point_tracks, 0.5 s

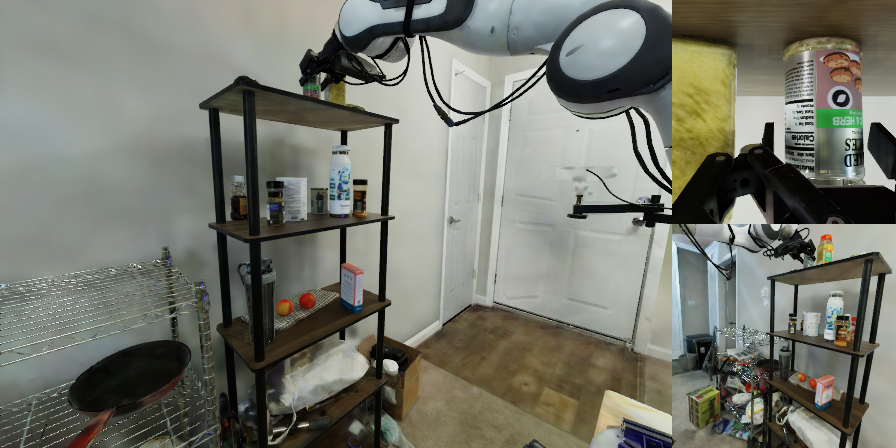R -72 -411 802, -60 31 74, -75 11 -65, 69. Camera 149, 1 -98 -17
0: (335.9, 53.9, 0.713)
1: (323.5, 88.6, 0.831)
2: (299.1, 81.8, 0.773)

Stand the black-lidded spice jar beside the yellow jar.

0: (346.3, 47.4, 0.683)
1: (332.1, 84.5, 0.801)
2: (307.0, 77.0, 0.742)
